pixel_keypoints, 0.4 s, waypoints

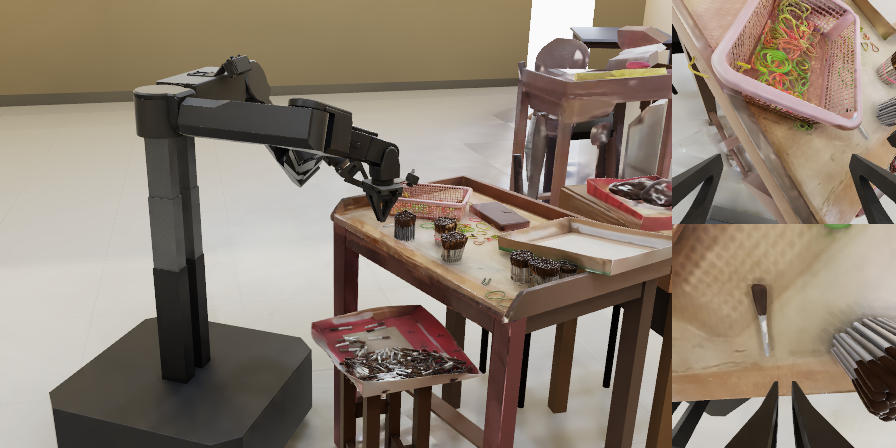R 116 -18 1969, -1 95 32, 48 29 -83, 10. L 85 -109 2138, 72 69 -6, -5 -3 -100, 99. Camera 695, 0 -94 -34

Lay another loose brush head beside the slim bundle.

R503442451502507457509515452 L500397500530439502531444498
